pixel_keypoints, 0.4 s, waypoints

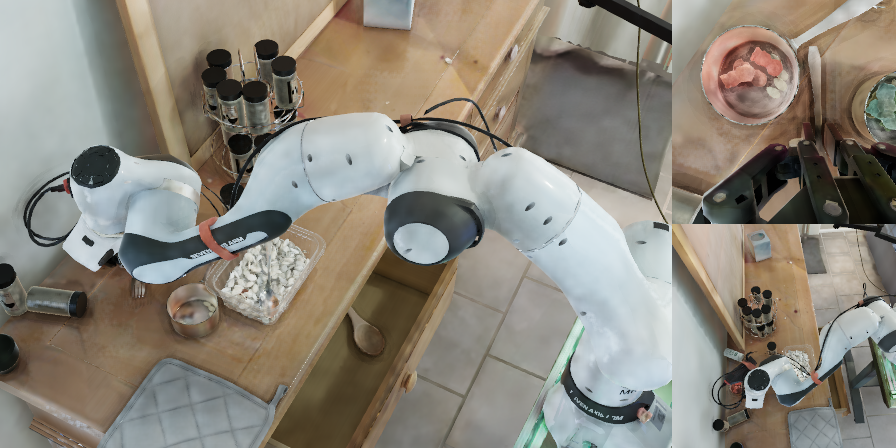R -347 71 1452, -5 43 90, 98 -14 12, 16. Camera 1462, 0 -64 -77

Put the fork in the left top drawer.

R282491445290539451303537449
